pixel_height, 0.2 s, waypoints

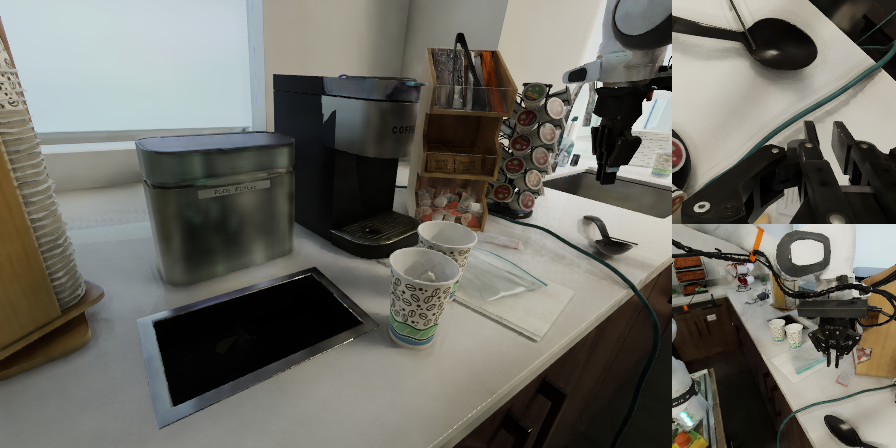R 521 141 604, 21 98 2, -27 8 -96, 18. Camera 321, 2 41 91, 100 -5 0

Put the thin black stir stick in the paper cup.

R615176176493483488501
